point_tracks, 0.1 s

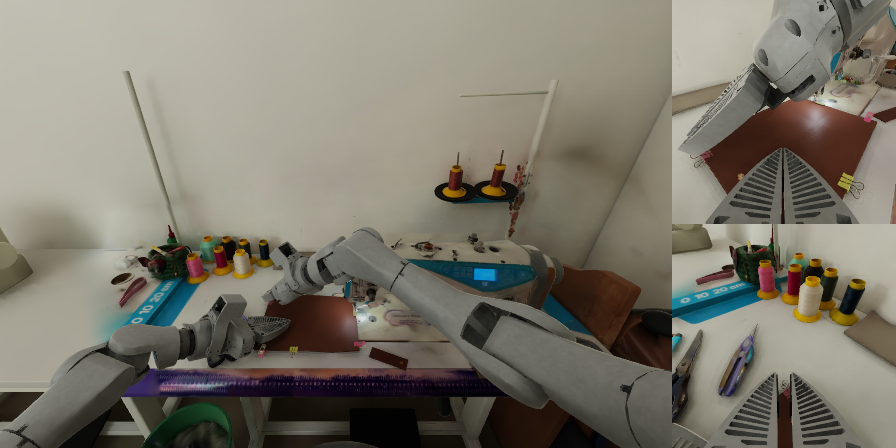R -196 205 781, -60 40 69, 59 -36 73, 15. L -135 266 721, 67 12 74, 67 34 -66, 0. Base. Camera 583, 0 -89 -45
0: (288.2, 285.0, 0.698)
1: (263.3, 298.7, 0.768)
2: (272.6, 292.0, 0.794)
10: (243.7, 331.6, 0.632)
11: (287.1, 326.2, 0.714)
12: (283.0, 321.8, 0.727)
base: (0.000, 0.000, 0.000)

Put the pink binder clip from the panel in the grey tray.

0: (288.2, 285.6, 0.701)
1: (263.4, 299.2, 0.771)
2: (273.0, 292.4, 0.797)
10: (243.2, 333.6, 0.633)
11: (286.5, 328.4, 0.715)
12: (282.4, 323.9, 0.728)
